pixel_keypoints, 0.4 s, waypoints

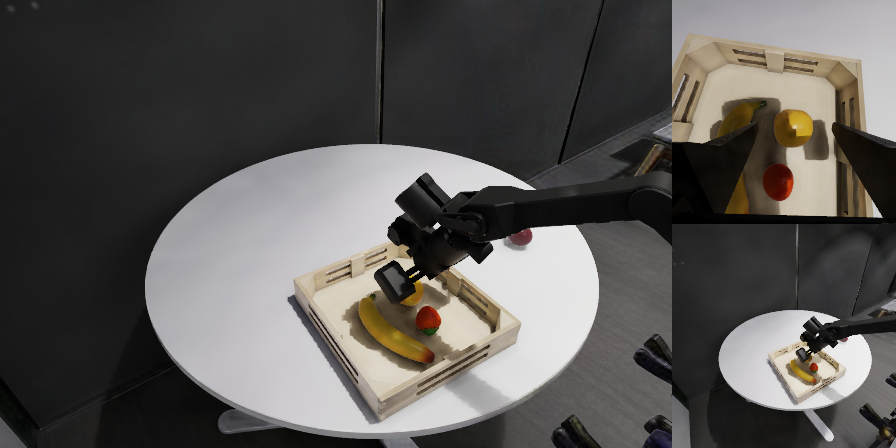R 136 94 773, -23 41 88, 81 -43 41, 86. Camera 600, -4 -82 -57

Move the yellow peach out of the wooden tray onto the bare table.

R597568548549619542590578541
